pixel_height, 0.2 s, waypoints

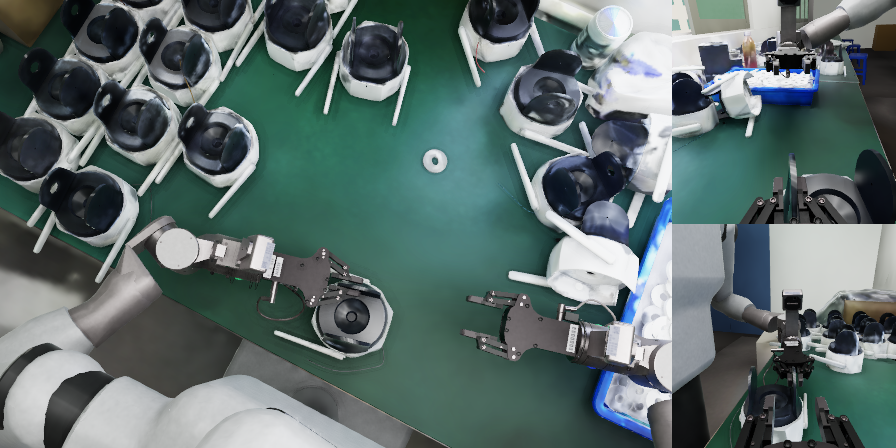R 186 783 39, -97 -1 23, 23 0 97, 38. L 28 855 88, 97 9 -23, -23 0 -97, 12. Camera 965, 0 98 21, 100 0 0

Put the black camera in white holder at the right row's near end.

R473317182500500500501 L355286118500500500488
